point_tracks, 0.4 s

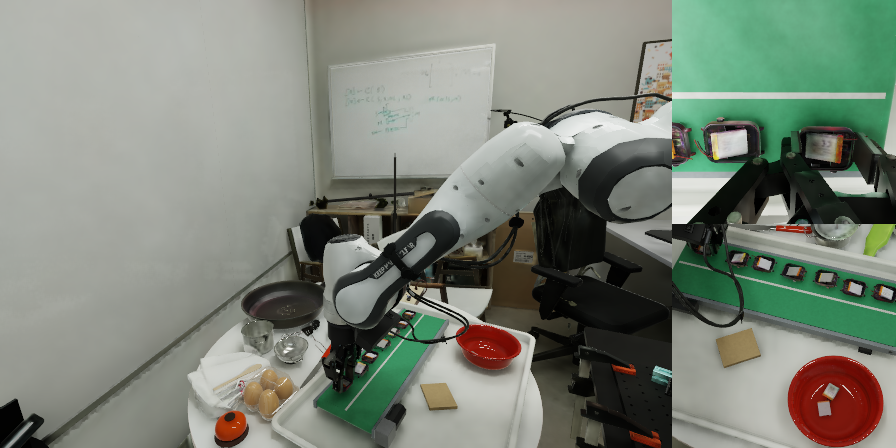R 18 359 766, 0 97 24, -58 20 -79, 44. Camera 604, -4 -97 -24
0: (344.0, 333.9, 0.738)
1: (351.4, 373.0, 0.791)
2: (335.8, 388.9, 0.741)

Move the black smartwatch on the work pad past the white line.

0: (343.4, 336.4, 0.744)
1: (347.9, 379.6, 0.782)
2: (342.2, 385.8, 0.763)
